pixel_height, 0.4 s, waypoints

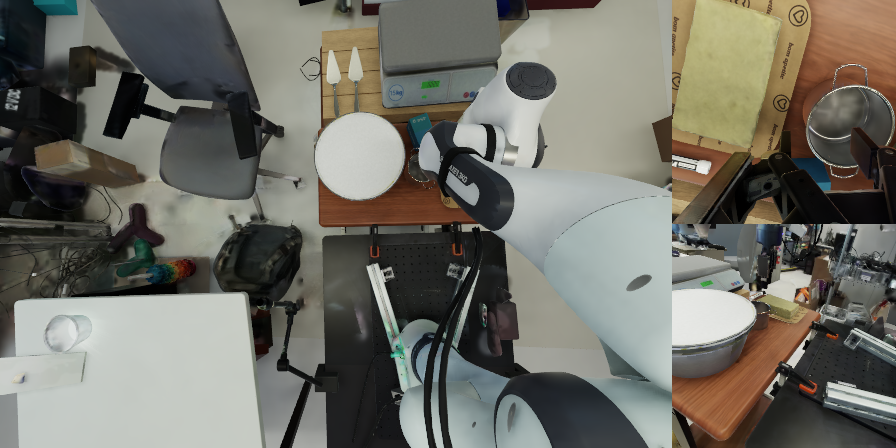R 254 706 235, 0 100 -1, -94 0 -34, 49. Camera 844, -8 99 8, 100 8 0

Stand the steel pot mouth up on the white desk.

R445156130501499501501
